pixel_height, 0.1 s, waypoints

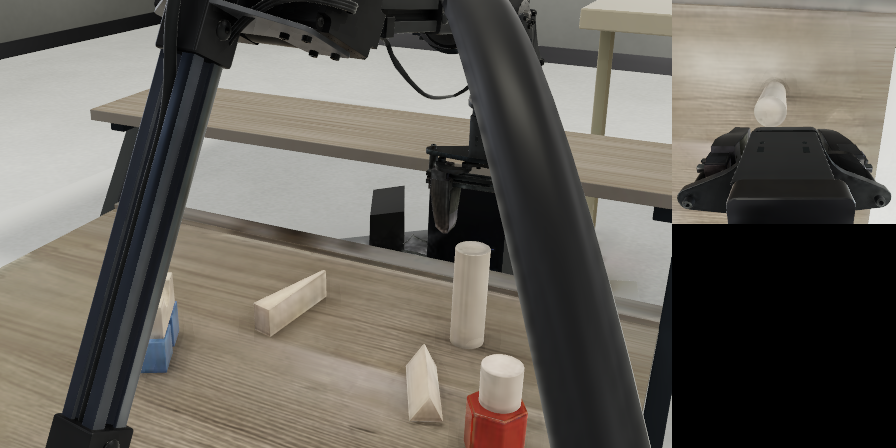R 118 255 615, 0 100 1, 91 0 -42, 51. Camera 378, 0 39 92, 100 0 0

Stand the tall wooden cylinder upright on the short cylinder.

R477219119499499500501
